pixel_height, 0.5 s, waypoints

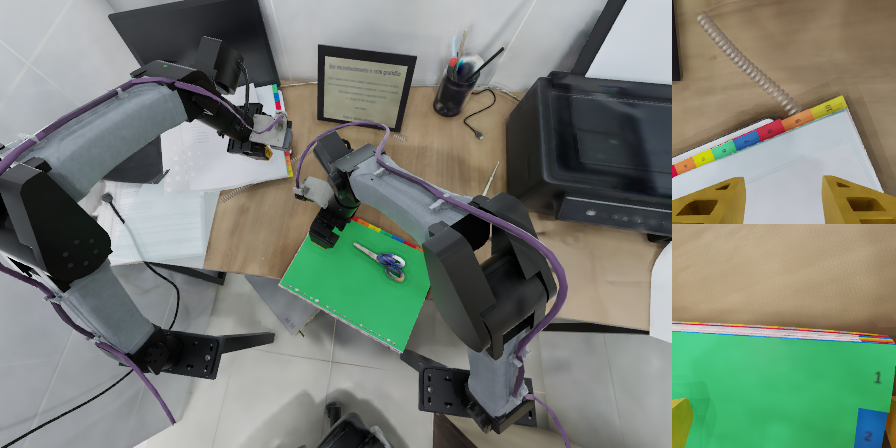R -46 604 229, -33 94 -5, 43 19 88, 92. L -178 513 388, 34 91 24, -20 32 -93, 34. Camera 628, -5 94 35, 100 5 0

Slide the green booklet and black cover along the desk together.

R334215066497498499501 L273146097484471491501
